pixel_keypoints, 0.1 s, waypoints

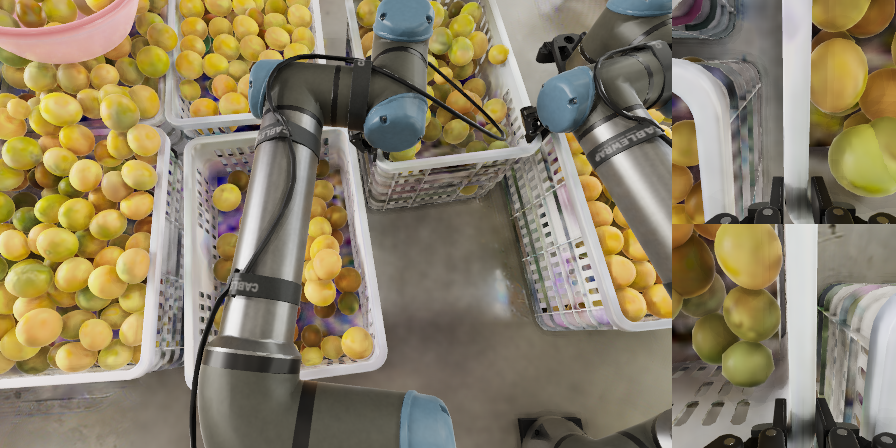R 420 -186 778, 1 38 92, 99 -12 4, 21. L 90 -142 755, 2 37 93, 99 -13 4, 21. Camera 958, 1 -29 -96

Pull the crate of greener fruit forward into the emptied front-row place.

R733316493691377493710374493 L551348490554401491535405491
